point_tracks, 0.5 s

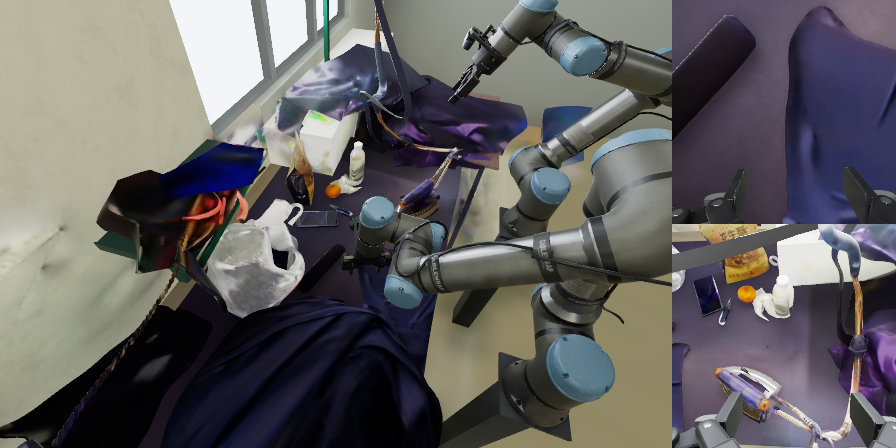R 373 -408 1000, -45 46 77, 36 -70 62, 88. L 87 145 963, -2 55 83, 99 -8 8, 79. Camera 887, 0 -67 -74
0: (482.5, 65.1, 0.908)
1: (450.1, 104.5, 0.966)
2: (454.2, 89.6, 1.033)
10: (368.0, 252.3, 0.863)
11: (379.6, 269.2, 0.967)
12: (348.2, 272.2, 0.960)

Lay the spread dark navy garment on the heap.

10: (366.6, 255.9, 0.911)
11: (378.7, 276.8, 1.004)
12: (348.2, 279.4, 0.996)
